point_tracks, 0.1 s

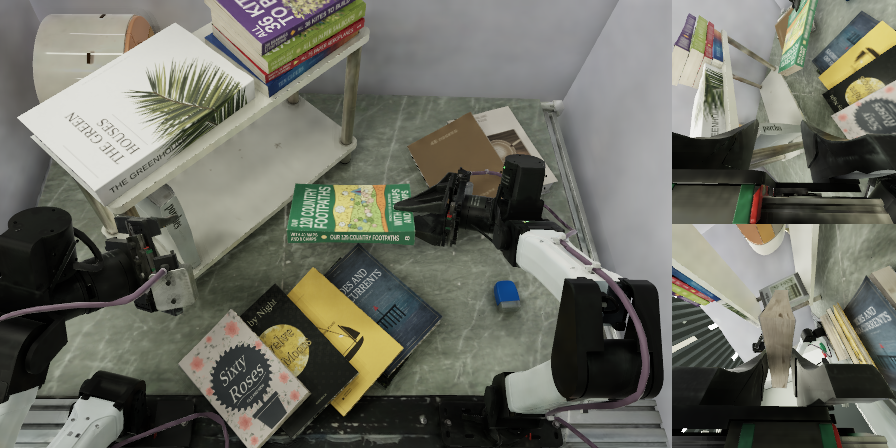R 109 -17 886, -95 -16 26, 2 82 57, 28. L -209 29 723, 70 -30 64, 21 95 22, 64. Camera 957, 4 -51 -86
0: (478.4, 225.9, 0.854)
1: (403.8, 201.3, 0.872)
2: (402.3, 226.0, 0.900)
10: (88.1, 278.7, 0.646)
11: (186.8, 275.2, 0.732)
12: (169.5, 215.2, 0.714)

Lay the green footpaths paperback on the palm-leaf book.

0: (470.1, 209.7, 0.856)
1: (397.1, 185.3, 0.882)
2: (395.5, 205.1, 0.902)
10: (105.1, 249.4, 0.645)
11: (198.1, 240.3, 0.738)
12: (180.7, 181.9, 0.707)
